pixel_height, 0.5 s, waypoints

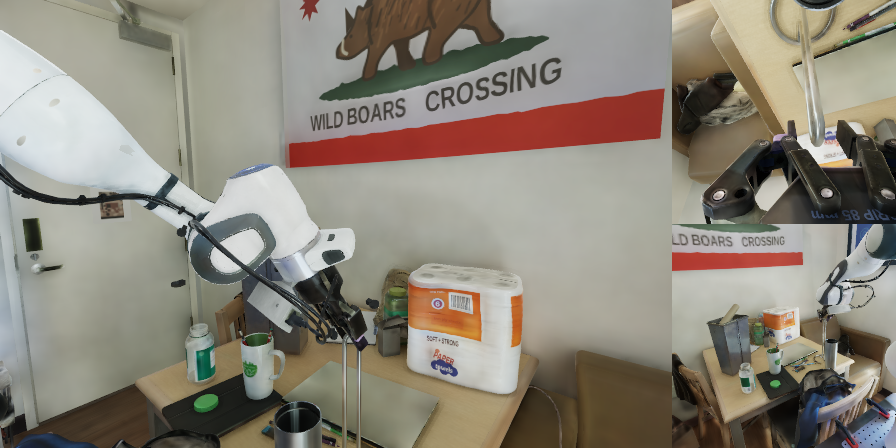R 25 270 568, 42 87 27, -53 -1 85, 46. Camera 569, 0 11 99, 100 2 0

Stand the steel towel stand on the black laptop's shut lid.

R352338299500500500457
